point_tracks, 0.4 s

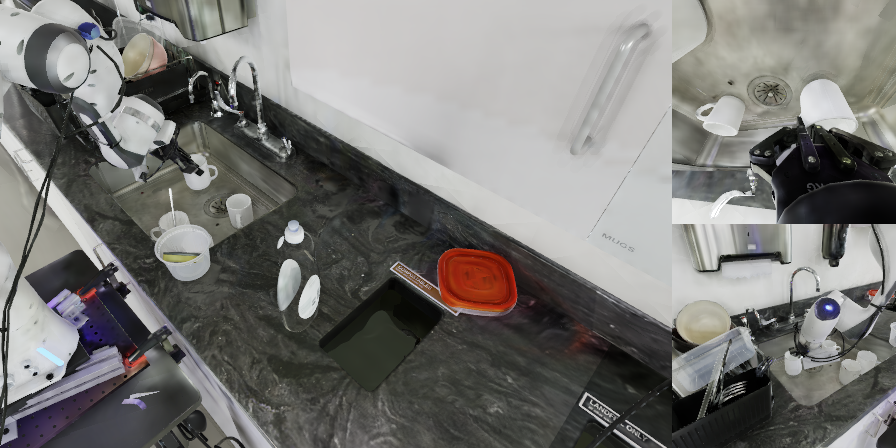R -425 -165 1325, 49 41 77, -49 -61 63, 8. Camera 924, 1 -70 -71
0: (167.3, 149.3, 1.232)
1: (199.5, 172.8, 1.316)
2: (196.8, 167.9, 1.334)

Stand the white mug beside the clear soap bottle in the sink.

0: (167.4, 154.2, 1.242)
1: (198.8, 175.8, 1.331)
2: (196.9, 172.3, 1.343)
